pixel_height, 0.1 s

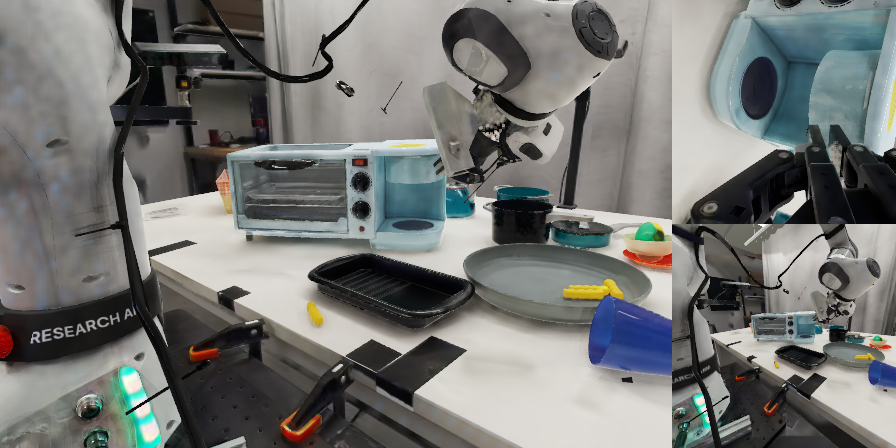R 186 110 761, -26 52 81, -17 -85 49, 12. Camera 286, -1 26 96, 100 4 0

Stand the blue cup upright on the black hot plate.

R459172175483508501508
